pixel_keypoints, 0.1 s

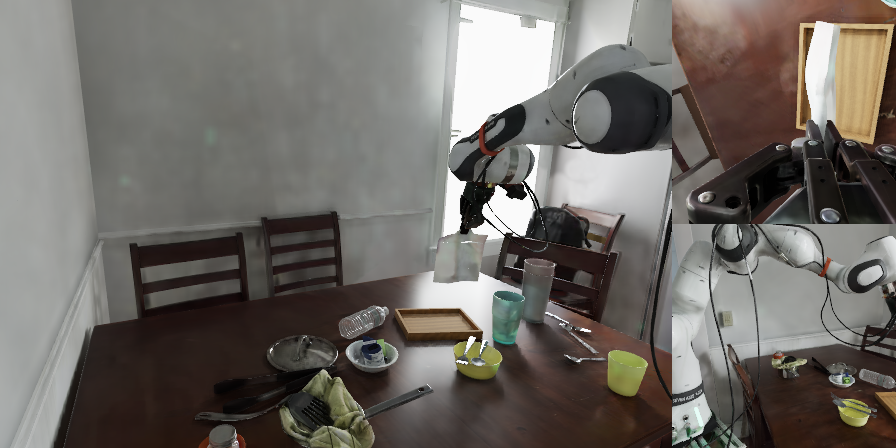R 371 15 1154, -8 78 62, 6 63 -78, 9. Camera 581, 2 -98 -22

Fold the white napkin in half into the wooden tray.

R627497507616541503618549509
